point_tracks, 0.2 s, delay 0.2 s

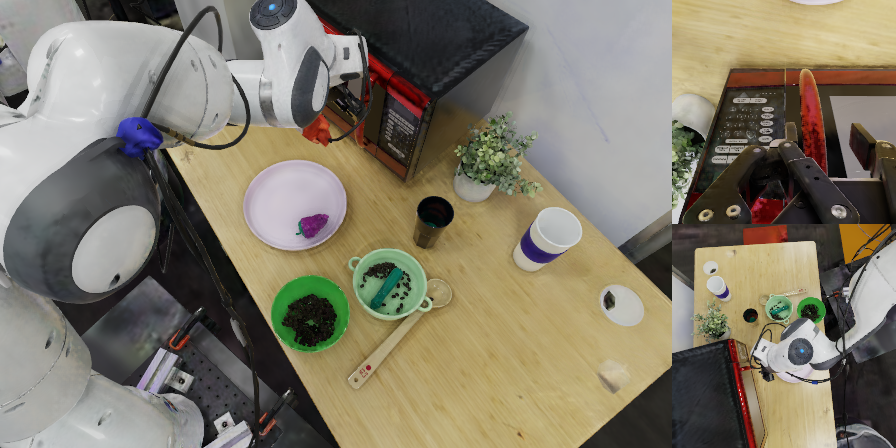R 25 -237 914, 31 15 94, -69 -65 33, 49. Camera 940, 0 -46 -89
0: (329.1, 82.3, 0.801)
1: (360.1, 118.1, 0.902)
2: (336.6, 99.3, 0.925)

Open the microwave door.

0: (353.3, 72.2, 0.830)
1: (374.7, 114.4, 0.932)
2: (351.3, 96.3, 0.955)
